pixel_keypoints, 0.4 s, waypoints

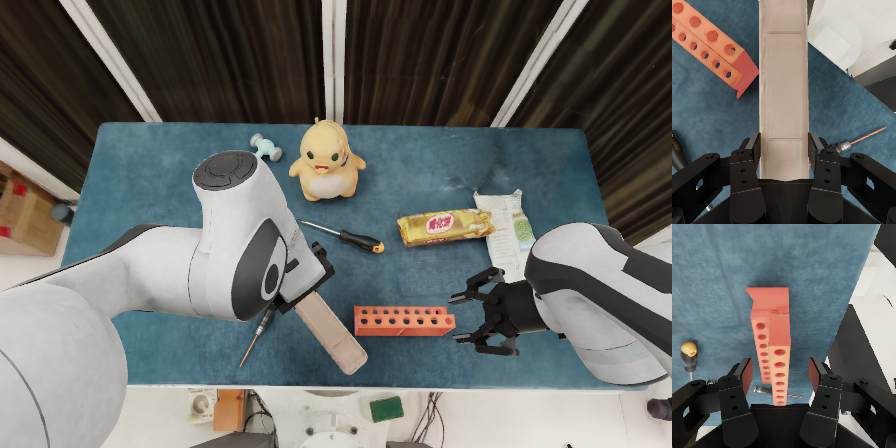R 211 160 691, -58 33 75, 1 92 -40, 52. L -61 118 700, 17 54 82, -77 59 -23, 41. Camera 831, 0 -39 -92

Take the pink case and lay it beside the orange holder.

R688623502621612501625671504 L467534614468591601479588582
